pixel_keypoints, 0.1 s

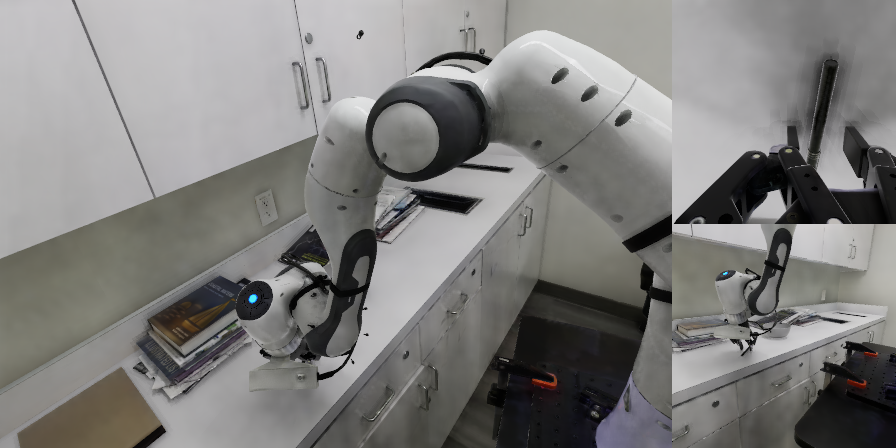R -84 333 863, 16 60 78, -99 10 12, 40. Camera 685, -15 -88 -45

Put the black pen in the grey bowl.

R453679500477703500455705499
